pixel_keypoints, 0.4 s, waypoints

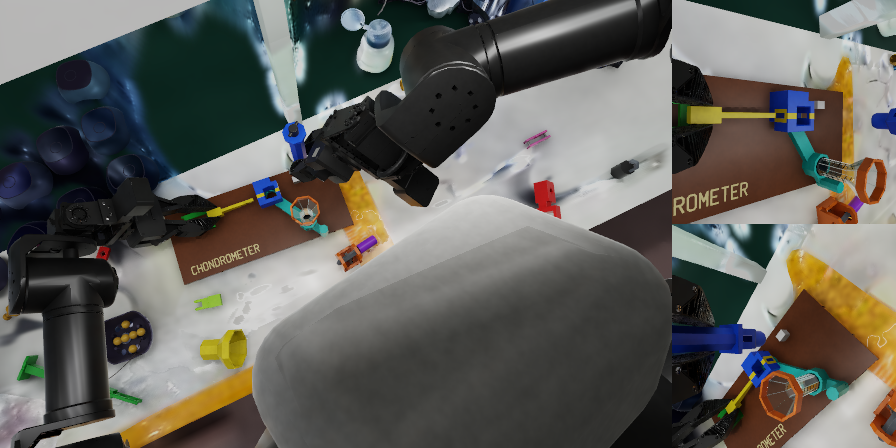R -59 -108 730, -45 -3 89, -44 88 -19, 22. L -239 -20 860, 67 -10 73, 34 92 -19, 16. Camera 873, 0 -20 -98

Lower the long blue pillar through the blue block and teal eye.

R478377519445404507445420512 L318493500380493502376478498
